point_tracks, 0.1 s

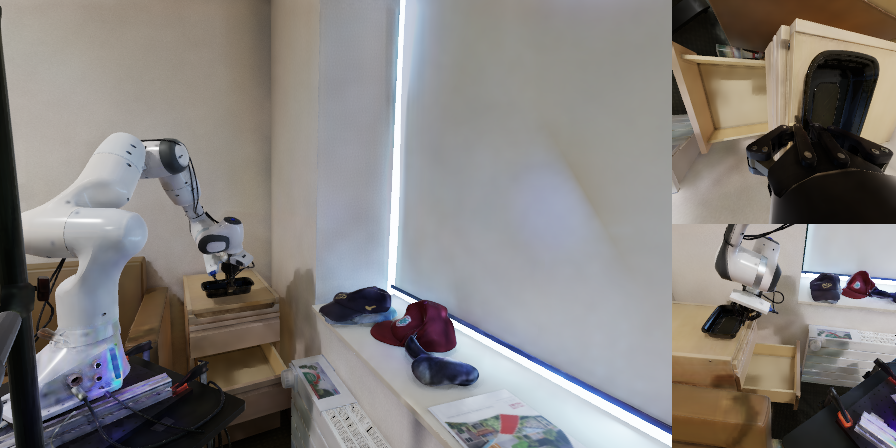R -462 292 1428, -17 89 43, -40 -46 79, 10. Camera 543, 2 -99 -13
0: (230.5, 268.5, 1.376)
1: (230.1, 293.5, 1.416)
2: (229.1, 289.2, 1.440)

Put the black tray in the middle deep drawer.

0: (232.9, 270.1, 1.327)
1: (232.0, 295.4, 1.370)
2: (231.3, 292.4, 1.386)
